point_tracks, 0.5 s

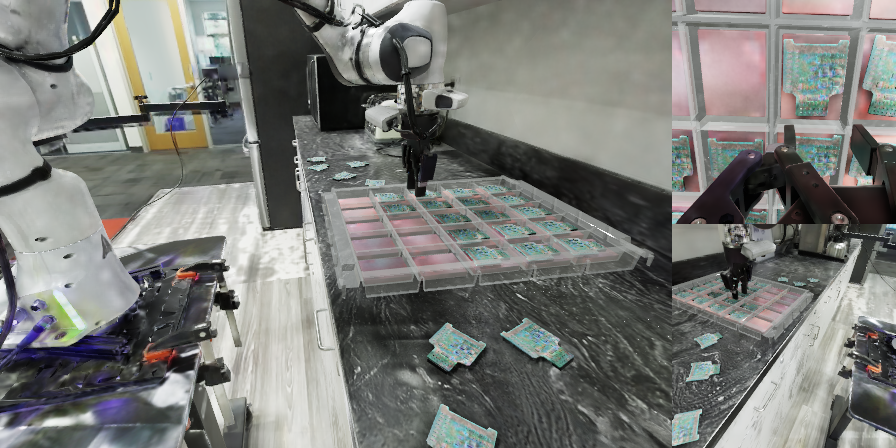R 178 -79 724, 6 90 44, -15 -42 89, 48. Camera 324, -3 -89 -45
0: (418.6, 133.7, 0.672)
1: (421.6, 193.9, 0.694)
2: (410.5, 184.0, 0.754)

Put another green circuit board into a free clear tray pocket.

0: (395.1, 126.3, 0.709)
1: (407.8, 181.6, 0.742)
2: (379.5, 176.0, 0.785)
